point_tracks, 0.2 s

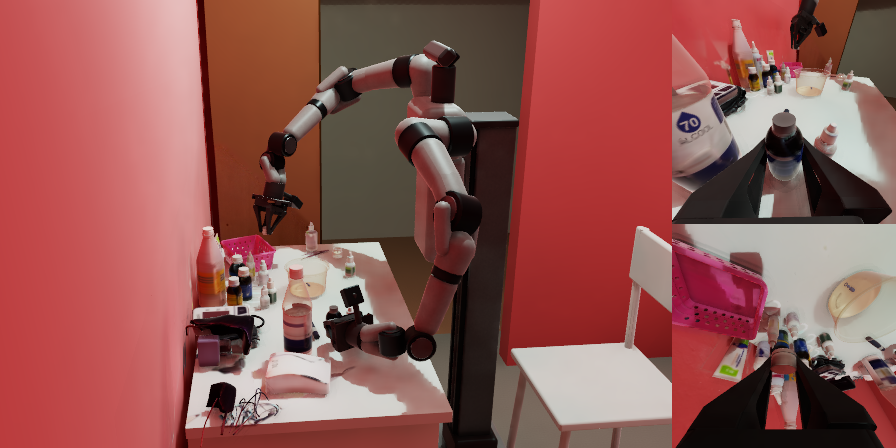R -196 15 2027, -21 98 6, 75 20 -63, 27. L -5 232 1699, -54 -14 83, 83 -20 51, 38. Camera 857, 0 -94 -34
0: (274.6, 187.5, 2.020)
1: (260.1, 227.8, 2.042)
2: (271.7, 231.2, 2.012)
10: (363.3, 336.7, 1.599)
11: (344.2, 319.7, 1.714)
12: (323.4, 326.3, 1.684)

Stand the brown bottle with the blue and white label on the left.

0: (267.5, 188.8, 2.046)
1: (254.2, 228.2, 2.072)
2: (261.7, 231.4, 2.047)
10: (363.4, 343.4, 1.605)
11: (340.3, 327.4, 1.714)
12: (325.7, 332.3, 1.692)
